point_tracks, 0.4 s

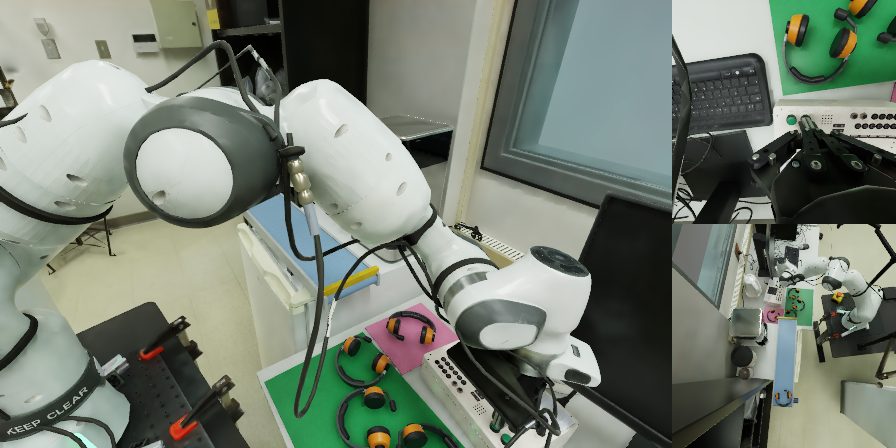R 293 347 584, 3 88 47, -40 -42 82, 0. Camera 697, -1 -87 -50
0: (516.7, 374.1, 0.528)
1: (505.8, 424.6, 0.576)
2: (496.7, 414.4, 0.592)

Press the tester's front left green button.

0: (517.3, 376.6, 0.527)
1: (503.4, 424.7, 0.579)
2: (494.4, 414.2, 0.595)
